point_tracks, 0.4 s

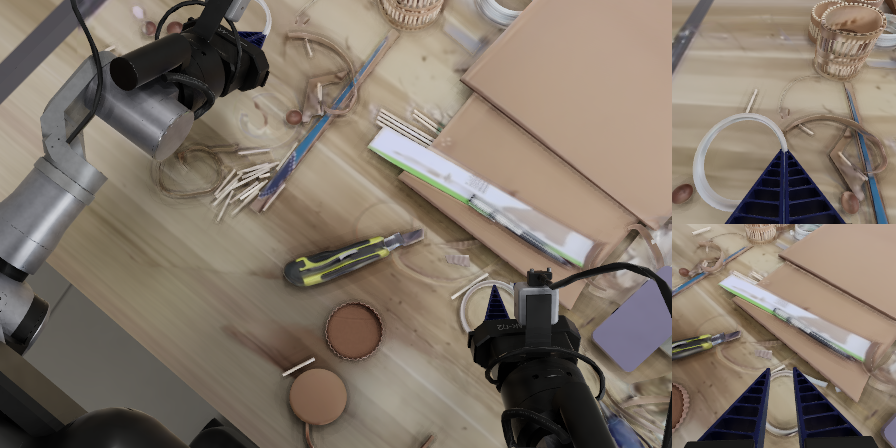R 211 82 924, -7 -62 78, 100 -8 2, 25. L -103 -257 1021, 44 -49 75, 83 54 -14, 3. Camera 1023, 0 -24 -97
0: (533.0, 364.3, 0.830)
1: (488.5, 291.8, 0.924)
2: (524.3, 288.8, 0.925)
10: (210.5, 65.1, 0.930)
11: (267.4, 41.0, 1.019)
12: (253.6, 32.3, 1.022)

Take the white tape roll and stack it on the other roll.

0: (520.7, 339.2, 0.833)
1: (470.8, 271.9, 0.925)
2: (505.6, 265.6, 0.927)
10: (223.0, 96.8, 0.919)
11: (287.4, 77.7, 1.005)
12: (277.1, 68.0, 1.009)
